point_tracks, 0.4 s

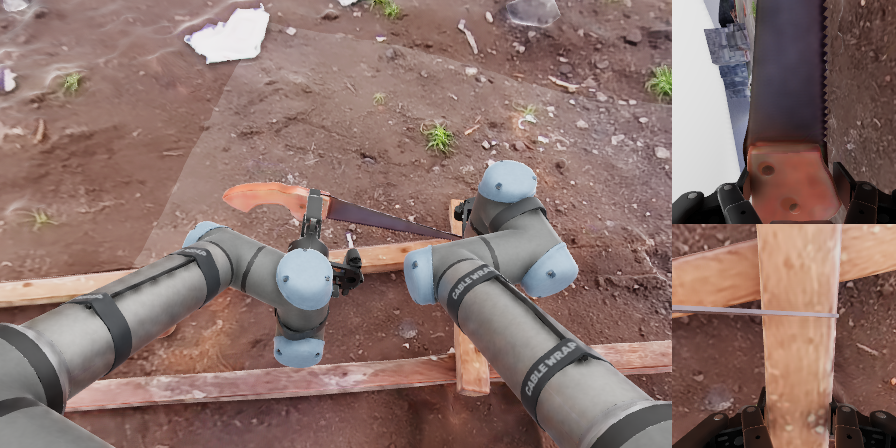R 261 130 884, 3 62 78, 99 6 -9, 48. L -46 -37 873, 3 -74 68, -17 66 73, 73. Camera 927, 1 -50 -87
0: (479.6, 254.9, 0.791)
1: (449.0, 287.7, 0.887)
2: (483.5, 290.2, 0.881)
10: (308.3, 252.7, 0.792)
11: (310.1, 221.0, 0.907)
12: (316.0, 188.5, 0.839)

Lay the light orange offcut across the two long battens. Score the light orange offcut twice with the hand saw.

0: (479.7, 254.8, 0.790)
1: (459.2, 288.4, 0.885)
2: (473.4, 289.5, 0.883)
10: (301.1, 238.0, 0.787)
11: (302.5, 217.0, 0.904)
12: (304.6, 194.1, 0.877)
